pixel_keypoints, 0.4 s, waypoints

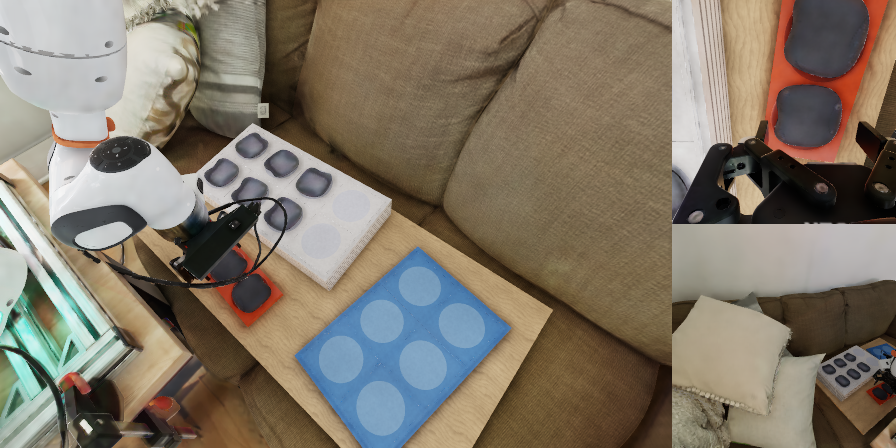R -244 81 736, 11 51 85, -60 72 -35, 87. Camera 880, -11 -50 -86

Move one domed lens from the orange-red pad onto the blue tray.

R370529542411536538375594537
